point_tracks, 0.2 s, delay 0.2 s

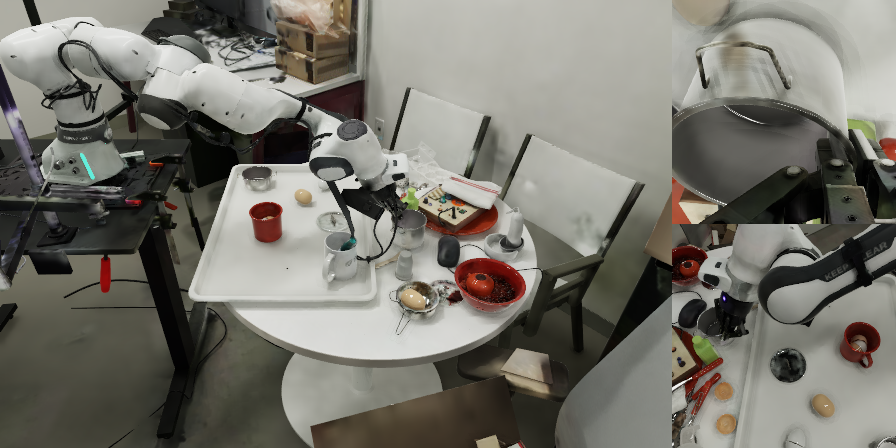R 171 -23 1340, 39 57 72, -65 -38 65, 7. Camera 828, 0 -81 -59
0: (383.4, 188.9, 1.253)
1: (400.9, 217.4, 1.331)
2: (393.8, 213.8, 1.349)

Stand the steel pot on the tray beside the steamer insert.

0: (375.2, 158.1, 1.223)
1: (390.5, 192.4, 1.297)
2: (386.5, 189.0, 1.312)
